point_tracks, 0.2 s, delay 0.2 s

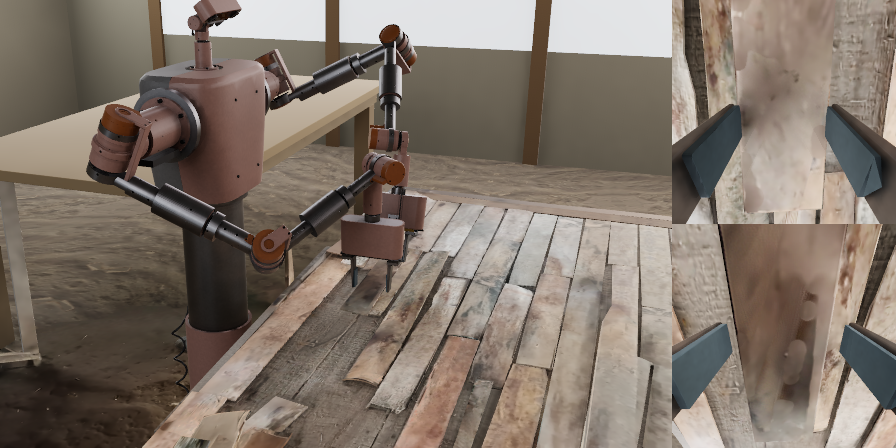R 83 139 1858, 0 94 34, 94 11 -31, 75. L 143 80 2019, -9 99 11, -94 -12 32, 55. Camera 864, 0 -94 -34
0: (372.1, 235.6, 1.817)
1: (352.2, 280.6, 1.873)
2: (391.1, 286.0, 1.843)
10: (396.7, 208.6, 2.006)
11: (378.0, 253.3, 2.031)
12: (406.3, 257.2, 2.007)

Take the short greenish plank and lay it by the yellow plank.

0: (372.0, 238.5, 1.819)
1: (353.5, 283.3, 1.875)
2: (389.0, 288.6, 1.848)
10: (396.7, 208.6, 2.006)
11: (385.6, 254.4, 2.025)
12: (398.5, 256.1, 2.014)
